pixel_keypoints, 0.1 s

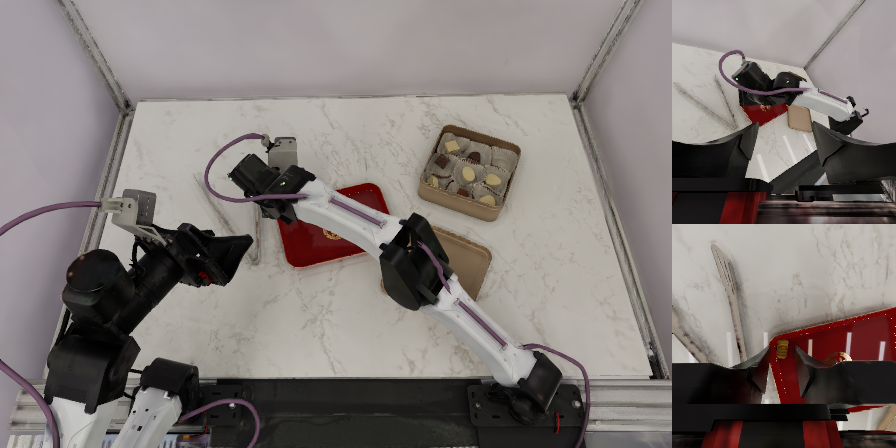R -106 -42 1080, -1 -21 98, 100 -4 0, 37. L -168 19 738, 51 -68 53, 76 7 -65, 87. Camera 955, -3 -50 -86

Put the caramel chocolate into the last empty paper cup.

R445492508437479508466476507 L331611500
